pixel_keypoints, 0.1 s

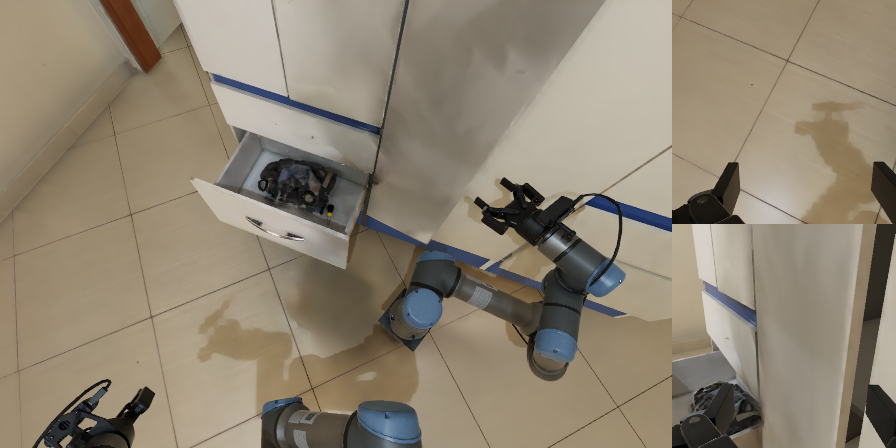R 379 -87 821, -59 -67 45, 81 -54 24, 88. L -462 408 723, -38 7 92, 65 -69 32, 88. Camera 1301, 0 -41 -91

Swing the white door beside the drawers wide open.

R690489506635459505664426506
